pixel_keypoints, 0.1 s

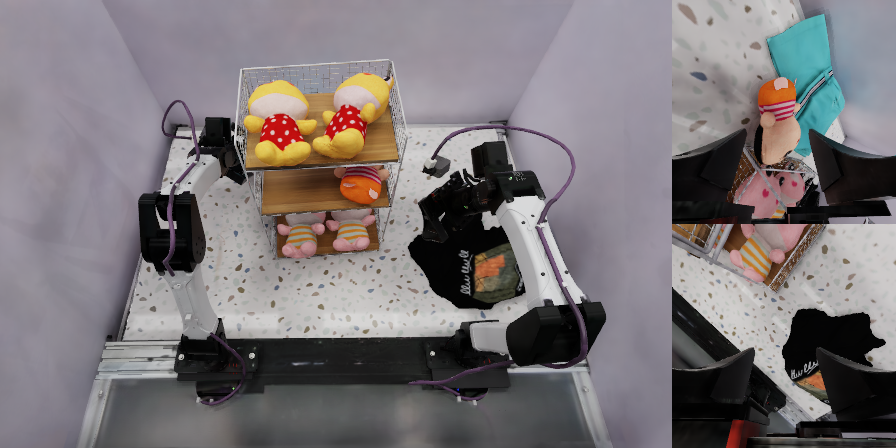R 234 -3 867, -48 13 87, 70 -54 46, 88. L -234 -187 1085, 11 -24 96, 51 -82 -26, 88. Camera 980, -1 -47 -88

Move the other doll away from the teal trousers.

R642487500585519498614479502 L409409519434378513416428518
